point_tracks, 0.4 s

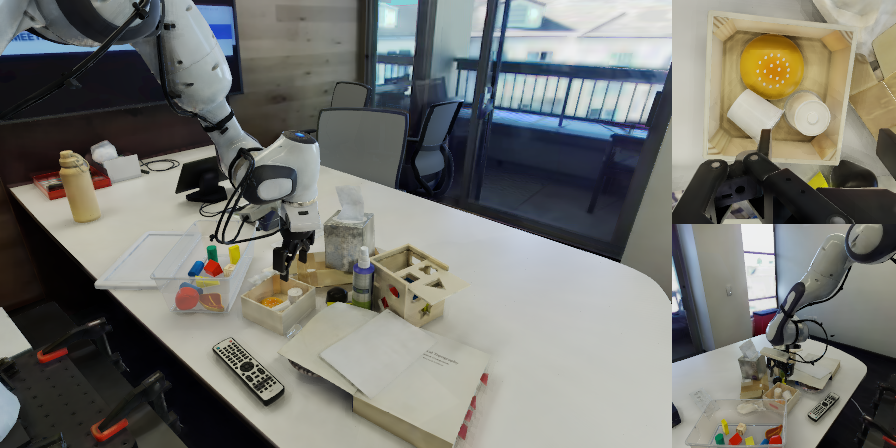R -104 111 1001, -10 83 55, 47 -45 76, 78. Camera 649, -1 -90 -43
0: (295.8, 229.4, 0.935)
1: (281.9, 281.0, 0.964)
2: (304.1, 259.5, 1.039)

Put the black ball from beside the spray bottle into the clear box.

0: (317.4, 231.4, 0.942)
1: (303.9, 281.4, 0.979)
2: (328.6, 260.4, 1.045)
